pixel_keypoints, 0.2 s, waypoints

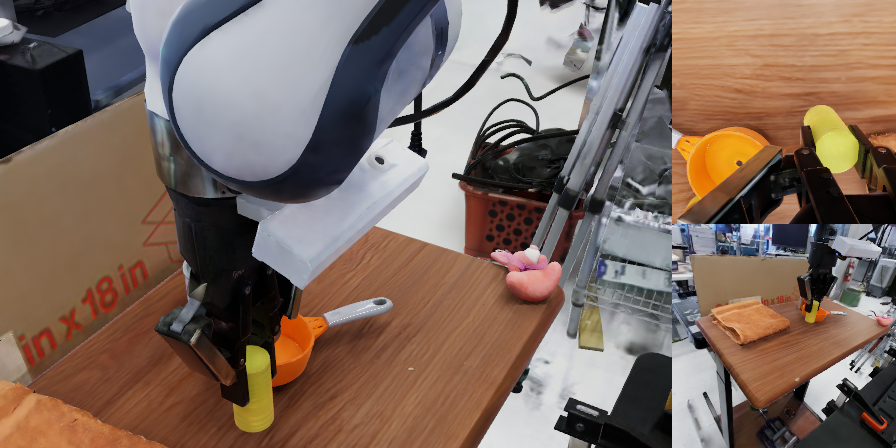R -63 109 608, 2 85 52, -53 45 -72, 30. Camera 491, 0 -85 -53

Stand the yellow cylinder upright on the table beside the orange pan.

R404547509423737493406762528
